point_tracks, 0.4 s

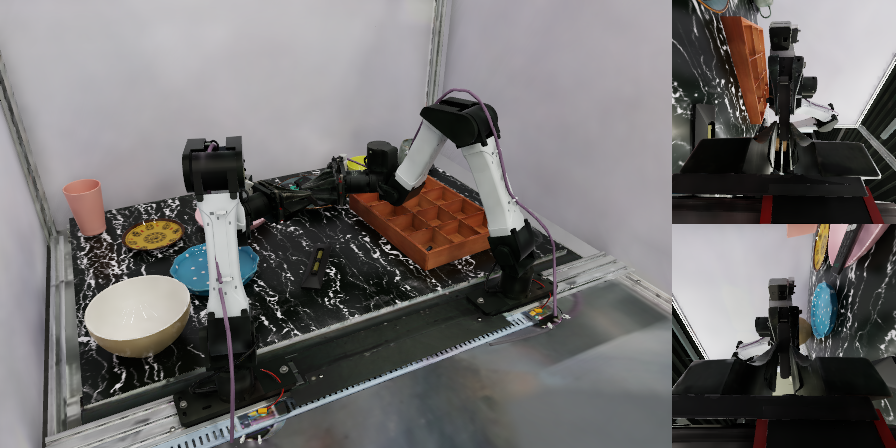R -64 -78 1220, -100 5 -7, 1 86 51, 16. L -74 -61 1191, 75 -34 57, -1 -87 -50, 16. Camera 705, 0 -86 -51
0: (359.7, 188.5, 1.228)
1: (308.7, 183.9, 1.210)
2: (309.2, 197.7, 1.229)
10: (260.1, 214.6, 1.122)
11: (303.3, 190.4, 1.181)
12: (303.9, 204.5, 1.200)

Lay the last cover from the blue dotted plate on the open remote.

0: (359.7, 188.8, 1.228)
1: (308.8, 186.9, 1.214)
2: (309.1, 195.2, 1.225)
10: (259.0, 214.3, 1.120)
11: (302.1, 185.9, 1.175)
12: (303.1, 208.3, 1.203)
